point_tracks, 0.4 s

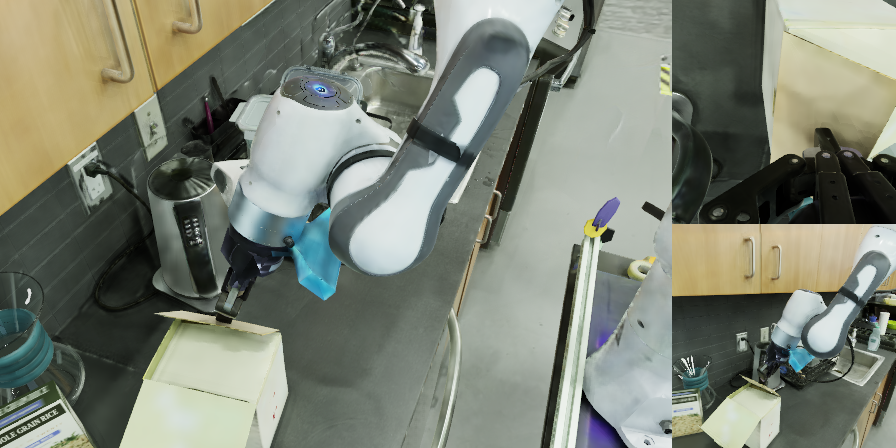R -145 121 734, -37 73 58, -16 57 -81, 0. Camera 801, 0 -72 -69
0: (251.8, 252.0, 0.664)
1: (228.5, 310.0, 0.742)
2: (223.6, 320.5, 0.726)

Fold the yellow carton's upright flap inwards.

0: (238.7, 289.6, 0.644)
1: (219.2, 332.3, 0.735)
2: (213.3, 344.9, 0.720)
